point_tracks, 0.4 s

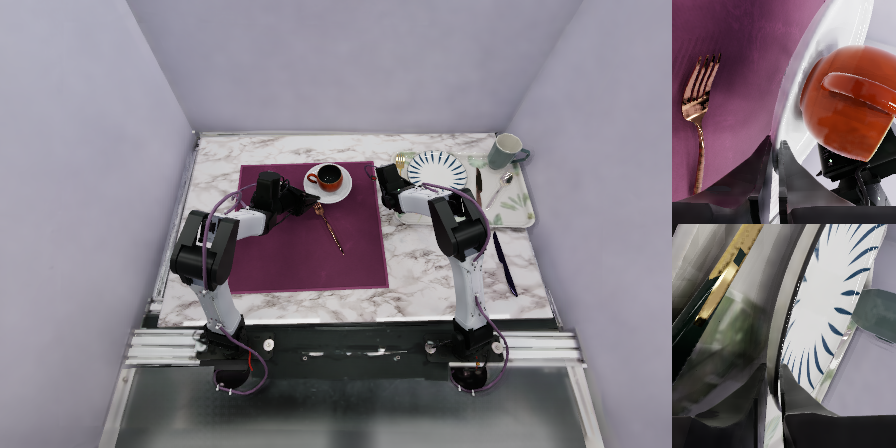R 283 -111 1125, 51 -31 81, 34 -79 -51, 8. L -69 -82 1041, 54 -35 77, 30 -77 -56, 5. Camera 947, 0 -49 -87
0: (408.5, 199.8, 1.028)
1: (418.4, 194.4, 1.132)
2: (422.4, 187.3, 1.118)
10: (288.9, 209.8, 0.949)
11: (314.9, 194.3, 1.034)
12: (312.8, 200.7, 1.048)

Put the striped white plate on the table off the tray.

0: (411.2, 201.2, 0.973)
1: (424.6, 195.6, 1.072)
2: (428.0, 190.6, 1.061)
10: (288.9, 209.8, 0.949)
11: (314.7, 194.9, 1.035)
12: (313.0, 200.1, 1.046)
